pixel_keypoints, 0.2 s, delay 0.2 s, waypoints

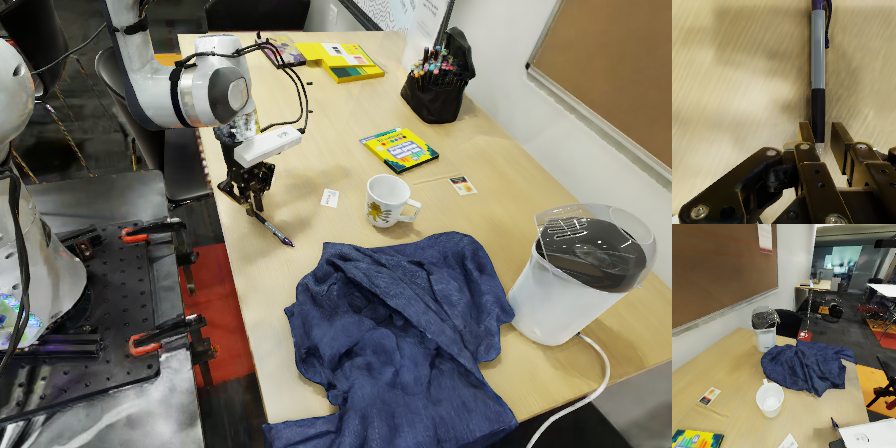R -176 -34 876, 8 82 56, -67 46 -58, 20. Camera 653, 13 -68 -72

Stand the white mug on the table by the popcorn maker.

R409389490430457498410473489
